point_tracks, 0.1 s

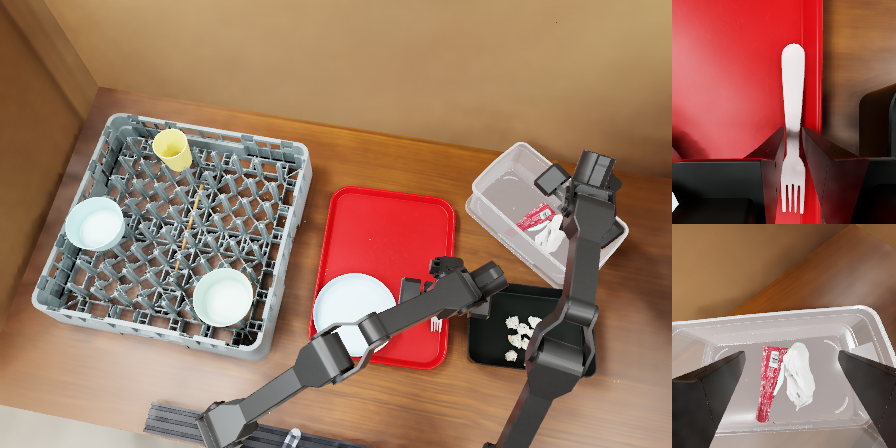R 511 -41 1104, 42 -8 91, 63 74 -23, 86. L 231 164 1161, 4 11 99, 99 14 -6, 16. Camera 1158, 0 -39 -92
0: (577.5, 207.1, 0.995)
1: (559.1, 186.4, 1.116)
2: (595.9, 222.8, 1.092)
10: (448.7, 299.2, 1.042)
11: (447.7, 298.8, 1.160)
12: (431.5, 296.3, 1.162)

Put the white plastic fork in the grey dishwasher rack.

0: (577.5, 207.1, 0.995)
1: (559.1, 186.3, 1.115)
2: (596.0, 222.9, 1.091)
10: (448.4, 299.4, 1.044)
11: (447.2, 299.1, 1.162)
12: (431.3, 296.7, 1.164)
